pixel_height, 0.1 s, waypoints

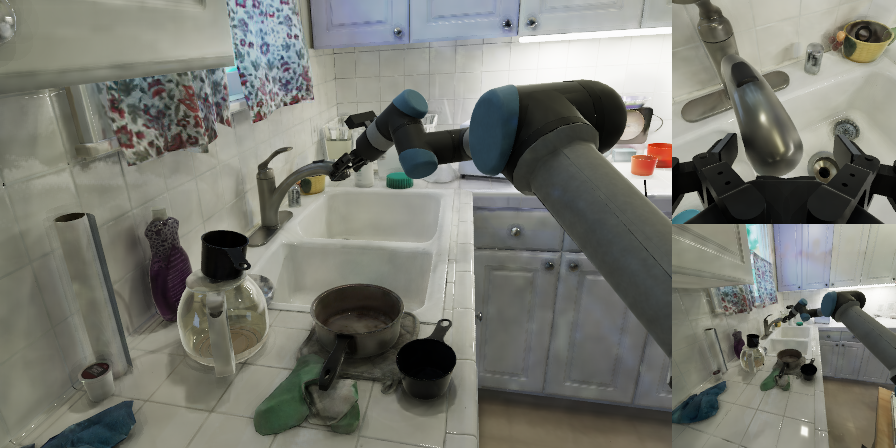R 2 319 1200, -56 65 51, 68 1 74, 85. Camera 492, -2 36 93, 100 6 0

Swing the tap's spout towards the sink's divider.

R355160212502500500499
